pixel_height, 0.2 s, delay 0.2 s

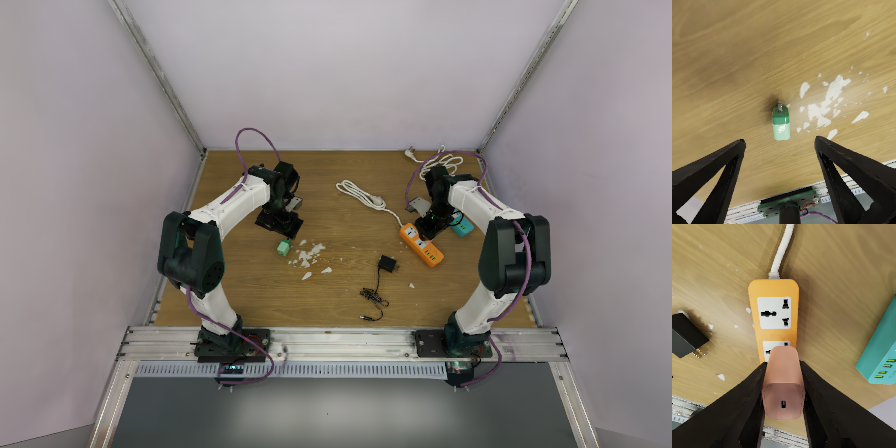R 285 776 425, -1 100 0, 80 1 59, 28. L -167 749 419, -1 100 -1, 91 0 -41, 70. Camera 849, 0 86 51, 100 0 0

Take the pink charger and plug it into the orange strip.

R426236063499500500484 L282232100500500500501
